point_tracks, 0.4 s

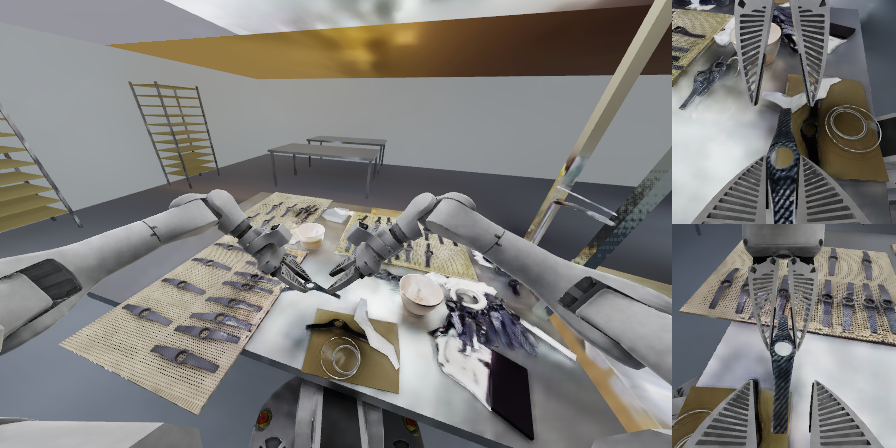R -10 175 623, -69 60 40, 8 -49 87, 58. L -95 189 638, 64 69 32, -9 49 -87, 31. Base. Camera 613, 3 -87 -49
0: (361.7, 260.3, 0.574)
1: (331.4, 291.0, 0.589)
2: (333.9, 272.3, 0.657)
10: (277.5, 260.0, 0.599)
11: (303.8, 290.5, 0.616)
12: (307.4, 278.5, 0.660)
base: (0.000, 0.000, 0.000)

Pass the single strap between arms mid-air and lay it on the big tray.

0: (361.6, 260.3, 0.574)
1: (331.4, 291.0, 0.589)
2: (333.9, 272.4, 0.656)
10: (277.5, 260.0, 0.599)
11: (304.2, 289.2, 0.620)
12: (307.0, 279.7, 0.655)
base: (0.000, -0.001, 0.038)
